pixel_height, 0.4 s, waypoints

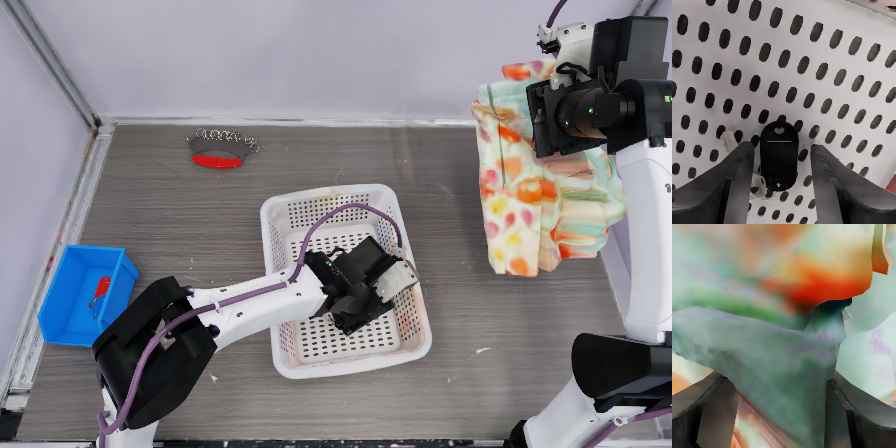R 332 513 443, 7 73 68, 96 -24 15, 43. L 44 817 268, 35 92 18, 47 -1 -88, 35. Camera 841, 1 87 49, 100 -1 0

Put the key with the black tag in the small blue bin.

R553138327500499500457 L354316017500500500501
